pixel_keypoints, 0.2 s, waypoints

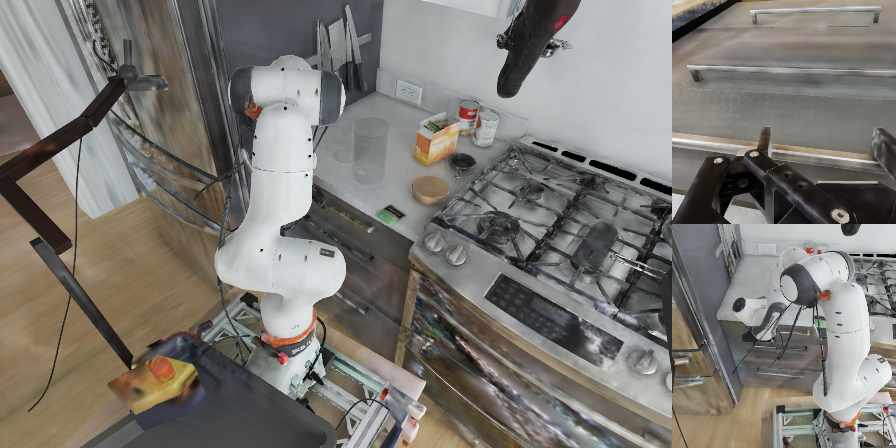R -66 -69 1425, 43 58 69, -64 -34 69, 81. Camera 845, 0 -72 -69

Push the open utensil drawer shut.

R466435508493476504473463509
